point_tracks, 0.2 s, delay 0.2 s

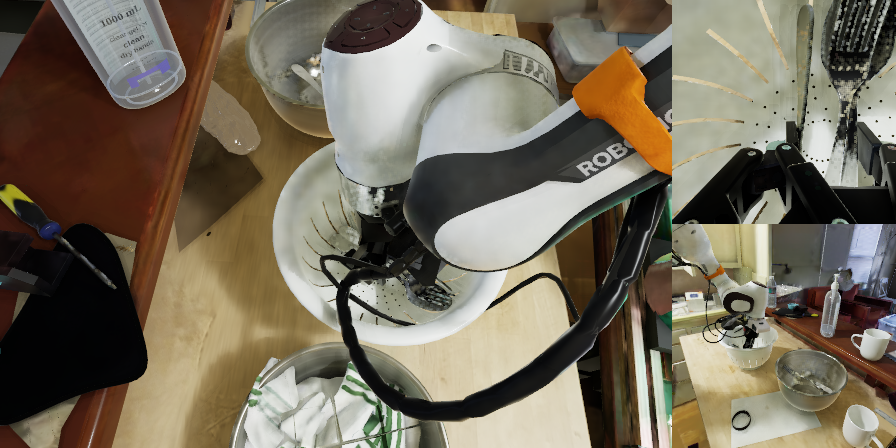R 74 56 569, 15 57 81, -70 64 -33, 46. Camera 579, 0 -45 -89
0: (386.2, 212.4, 0.472)
1: (406.4, 249.2, 0.579)
2: (374.6, 281.8, 0.558)

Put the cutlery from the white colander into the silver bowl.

0: (387.0, 212.7, 0.471)
1: (396.4, 260.6, 0.571)
2: (386.7, 270.5, 0.564)
